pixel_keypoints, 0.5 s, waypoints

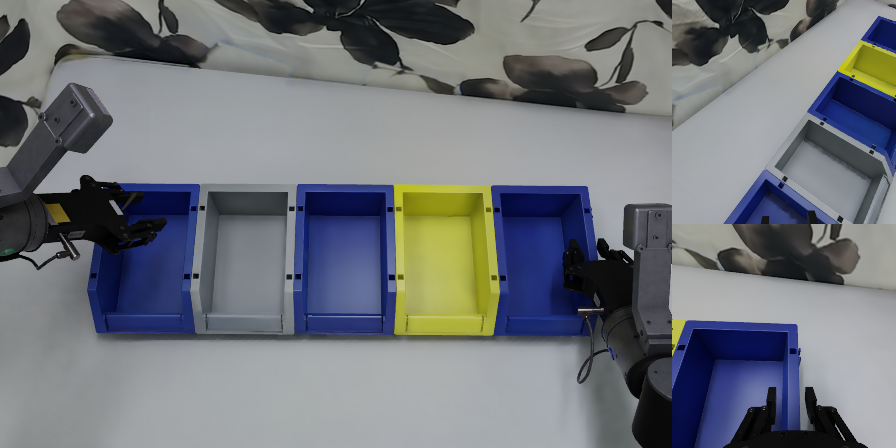R 311 32 829, 1 -51 86, 100 0 -1, 27. L -217 -14 754, 51 -7 86, 60 74 -30, 37. Camera 850, 0 -38 -93

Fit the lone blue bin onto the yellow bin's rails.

R839590385767493398818495400 L215491500322511499294452501
